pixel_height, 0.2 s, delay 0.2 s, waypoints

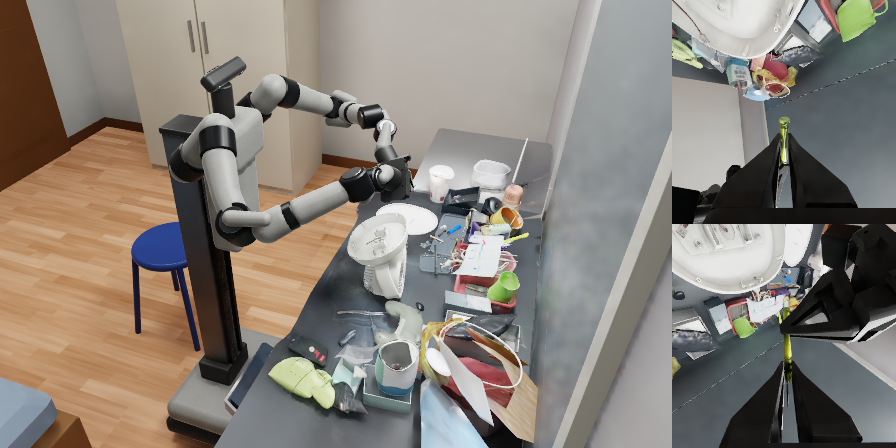R 188 714 1204, 58 60 54, 1 -68 74, 9. L 184 751 1245, 40 55 -73, 91 -15 39, 9. Camera 1123, 0 56 83, 100 0 0

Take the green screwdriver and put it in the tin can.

R410188410501500500493 L405193372500500500493
